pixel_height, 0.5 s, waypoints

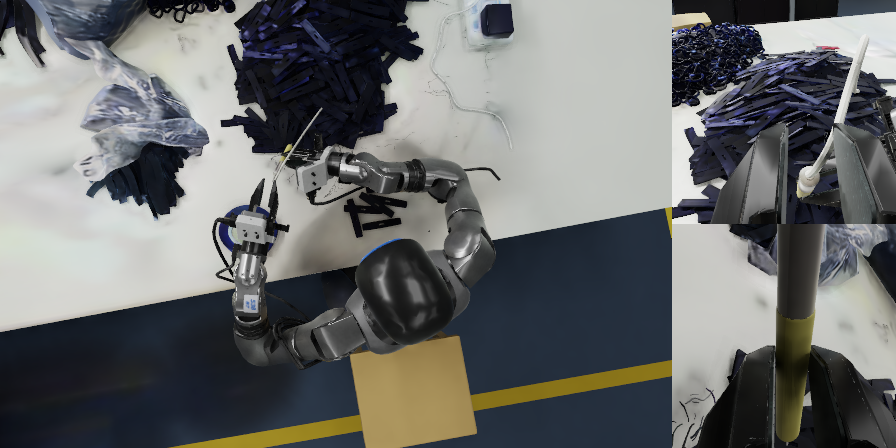R -96 965 193, -92 36 18, -8 -59 80, 12. L -120 864 122, 19 5 98, 98 -1 -19, 17. Camera 1112, 1 100 6, 100 -1 0

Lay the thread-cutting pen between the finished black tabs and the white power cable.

R325150135539475483488 L255221245501501500522
